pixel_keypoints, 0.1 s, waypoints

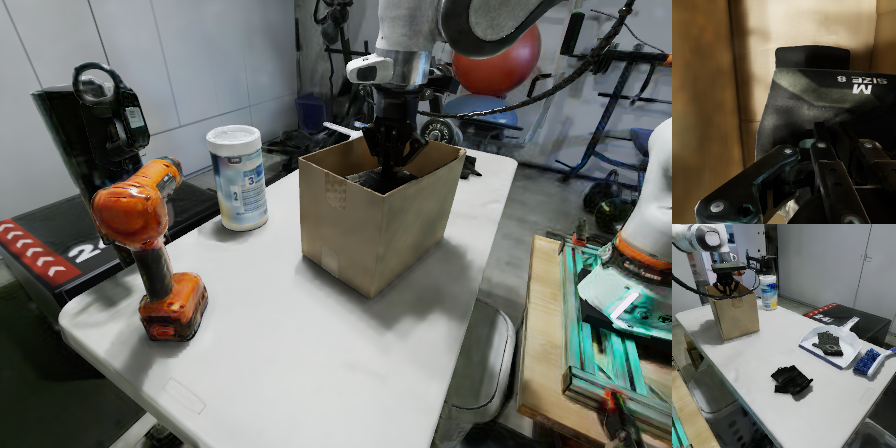R 102 -95 628, -1 82 57, 72 40 -57, 13. Camera 439, 3 -83 -56

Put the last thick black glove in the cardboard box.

R557356523546444514553449525
